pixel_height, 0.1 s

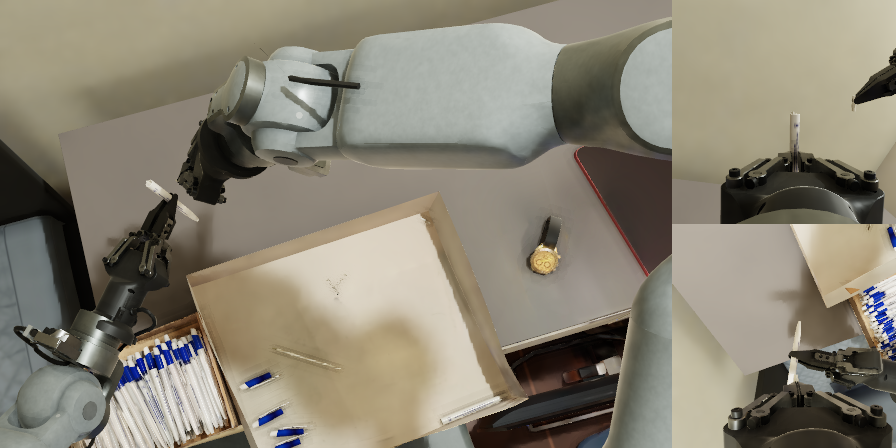R -183 946 313, -48 87 8, -13 2 -99, 3. L -214 1035 315, 37 4 93, 81 -50 -31, 9. Camera 1248, 0 96 26, 100 0 0

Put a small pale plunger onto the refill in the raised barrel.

R163175304496507505497 L171200213500500500491
